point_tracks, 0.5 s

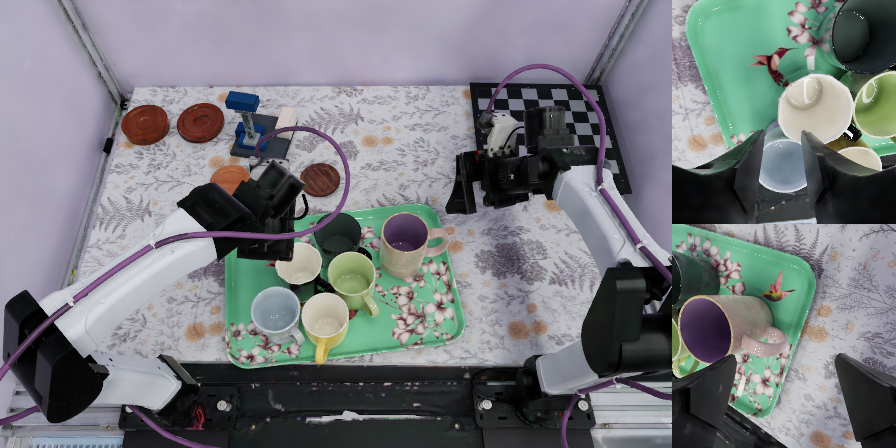R 240 -42 932, -49 2 87, 86 -18 48, 89. L -106 42 878, 9 2 100, 99 6 -9, 32. Camera 948, -3 -51 -86
0: (522.3, 196.7, 0.828)
1: (446.3, 205.7, 0.906)
2: (490.3, 196.1, 0.959)
10: (256.8, 251.0, 0.758)
11: (289.0, 249.5, 0.876)
12: (258.8, 247.6, 0.880)

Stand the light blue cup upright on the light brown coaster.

0: (522.5, 196.6, 0.828)
1: (446.4, 205.5, 0.906)
2: (490.5, 196.0, 0.958)
10: (235.9, 287.8, 0.738)
11: (266.8, 285.1, 0.857)
12: (235.8, 285.1, 0.858)
